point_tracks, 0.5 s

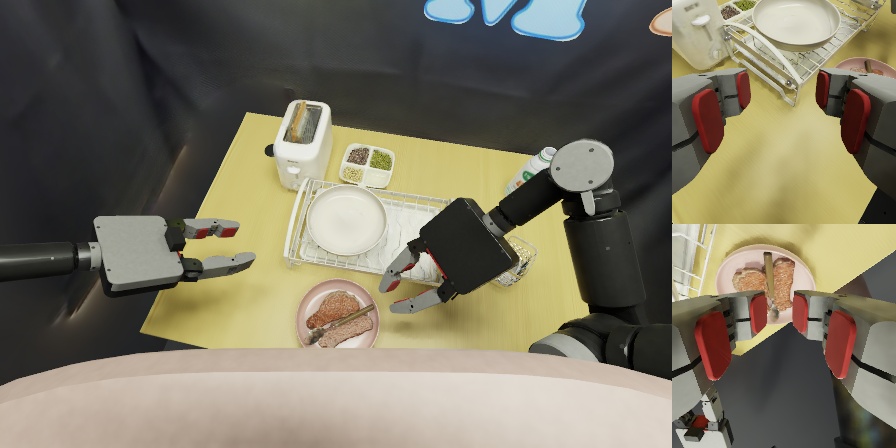R 120 162 698, -55 60 58, 41 80 -43, 31. L -213 46 718, 67 -3 74, 50 76 -42, 75. Base. Head 0 62. Camera 843, 0 -47 -88
0: (431.0, 269.7, 0.628)
1: (385.5, 287.6, 0.709)
2: (397.0, 308.8, 0.687)
10: (187.0, 249.1, 0.629)
11: (249.4, 261.7, 0.698)
12: (233.5, 228.3, 0.738)
base: (0.000, 0.000, 0.000)
head: (0.000, 1.081)

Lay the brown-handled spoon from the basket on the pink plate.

0: (462.4, 259.3, 0.596)
1: (411.0, 278.9, 0.677)
2: (423.7, 300.8, 0.655)
head: (0.000, 1.080)
